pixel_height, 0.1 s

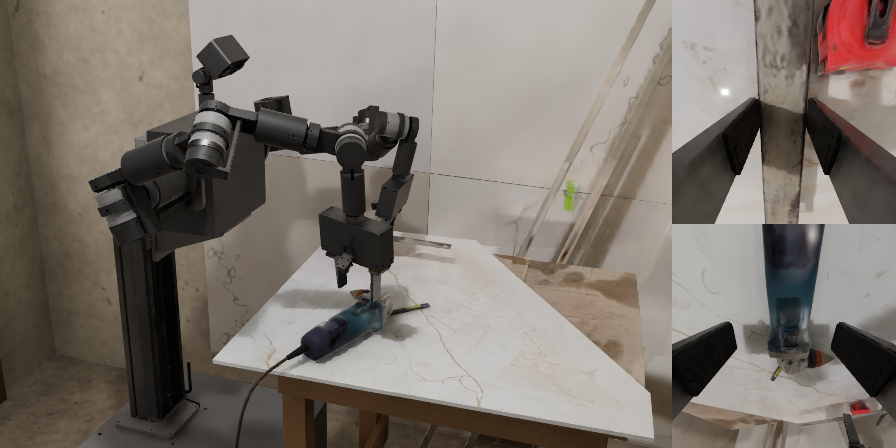R 47 679 1475, 6 99 14, -76 -4 65, 81. L 129 736 1932, -20 98 7, 34 1 94, 37. Camera 806, 0 34 94, 100 0 0

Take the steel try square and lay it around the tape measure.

R359288125500499500501 L385240055500501499479
